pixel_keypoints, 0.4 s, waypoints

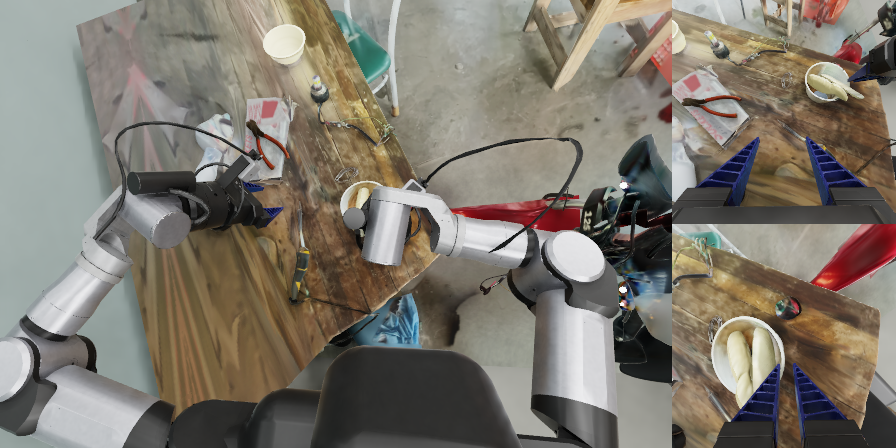R 120 -2 838, 17 -7 98, 74 67 -8, 20. L -149 -58 785, 55 -17 81, 67 67 -32, 70. Camera 862, -11 -33 -94

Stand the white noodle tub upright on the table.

R559502428551485439566506438 L392472500446480501424444499
